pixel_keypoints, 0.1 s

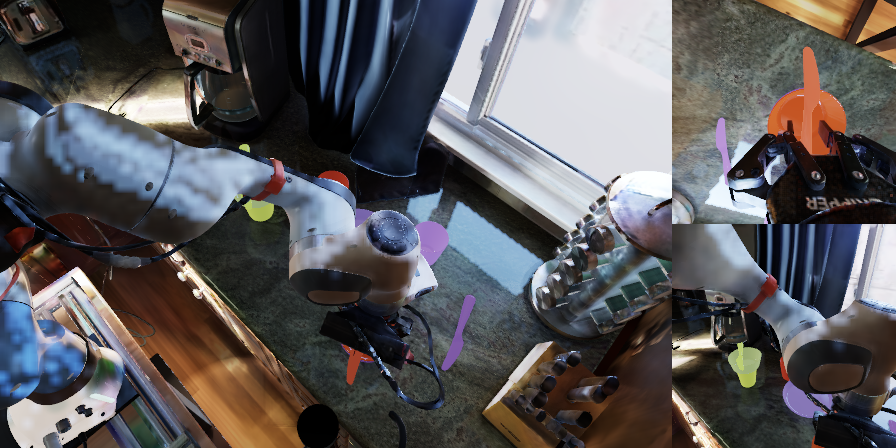R 65 200 880, -2 55 83, -91 -36 22, 43. Camera 921, 0 -53 -85

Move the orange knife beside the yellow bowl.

R538621504539660511528654501
